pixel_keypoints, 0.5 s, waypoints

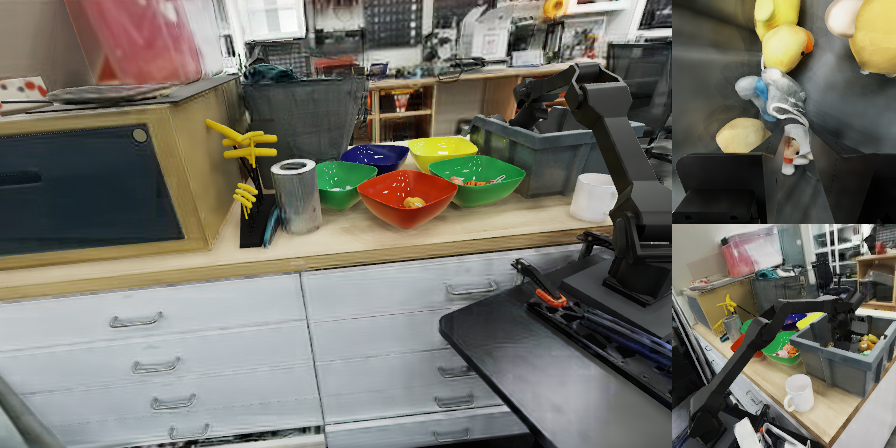R 506 -215 1036, -16 51 84, 38 82 -42, 21. Camera 393, -8 -87 -48

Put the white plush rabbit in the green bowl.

R684348488657386488663397492
